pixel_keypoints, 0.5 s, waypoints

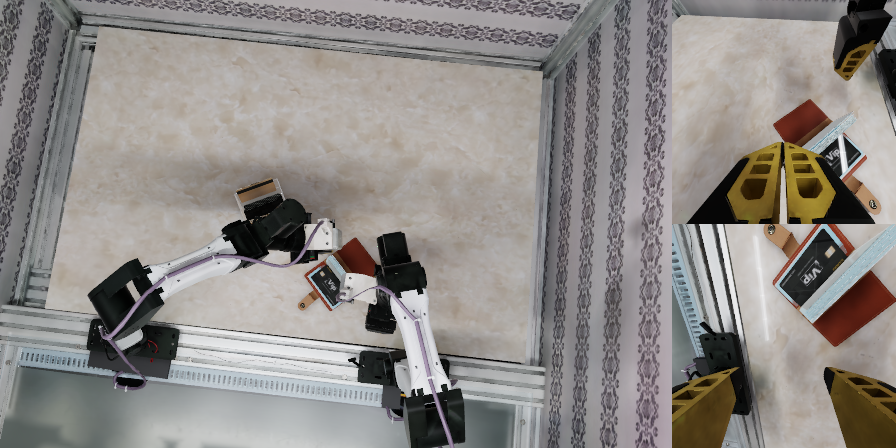R 92 167 1345, -18 29 94, 16 -93 32, 80. L -10 38 1365, 76 9 65, 3 99 -16, 0. Camera 1451, 0 -18 -98

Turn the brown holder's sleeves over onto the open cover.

R557601500539651500546583500 L449520503491536505491523506
